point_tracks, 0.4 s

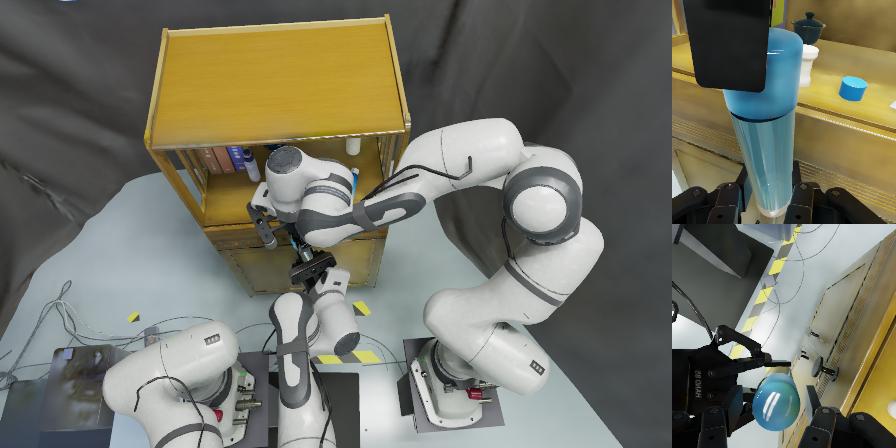R -106 44 1080, -4 48 88, -46 -79 41, 56. L -89 85 1180, -32 -55 77, 91 -41 8, 34. Camera 1081, -2 -46 -89
0: (294.0, 218.4, 0.975)
1: (302.5, 251.9, 1.064)
2: (290.6, 229.0, 1.096)
10: (317.3, 280.0, 1.088)
11: (313.9, 249.1, 1.183)
12: (297.1, 256.8, 1.178)

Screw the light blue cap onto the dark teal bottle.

0: (286.9, 218.8, 0.976)
1: (306.7, 247.6, 1.068)
2: (287.1, 231.1, 1.097)
10: (317.4, 280.0, 1.088)
11: (308.6, 251.6, 1.181)
12: (302.4, 254.5, 1.180)
